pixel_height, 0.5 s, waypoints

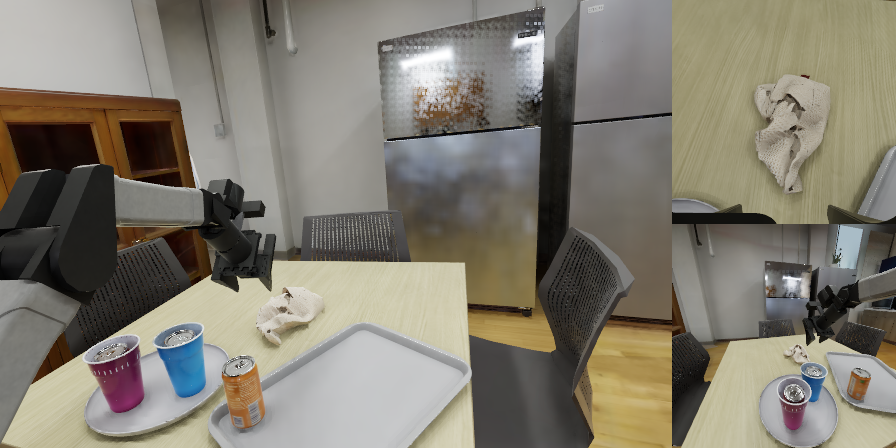R -212 292 710, 13 70 70, 98 0 -18, 74. Camera 453, -3 23 97, 99 11 0

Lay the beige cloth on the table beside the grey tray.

R245266218504499499499
